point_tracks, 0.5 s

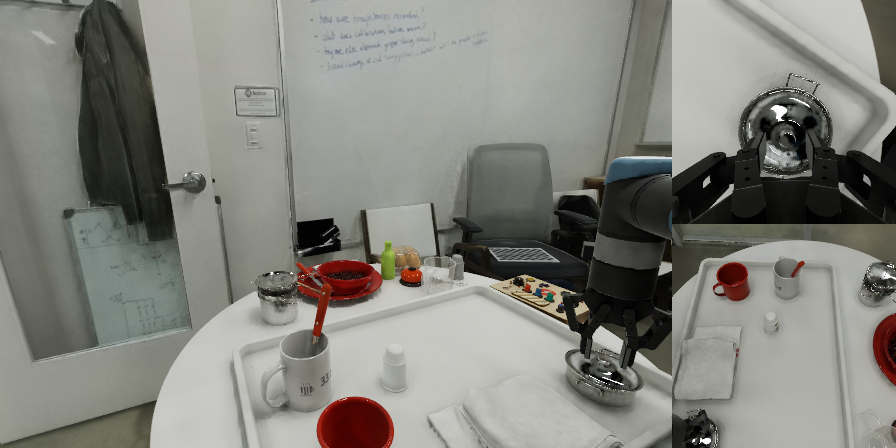R 431 203 517, 3 97 25, 83 11 -54, 37. Camera 414, -3 -97 -25
0: (620.2, 281.9, 0.487)
1: (583.6, 345.6, 0.533)
2: (629.7, 357.3, 0.502)

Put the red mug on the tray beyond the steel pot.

0: (606.1, 246.6, 0.458)
1: (569.0, 318.2, 0.501)
2: (616.2, 326.7, 0.475)
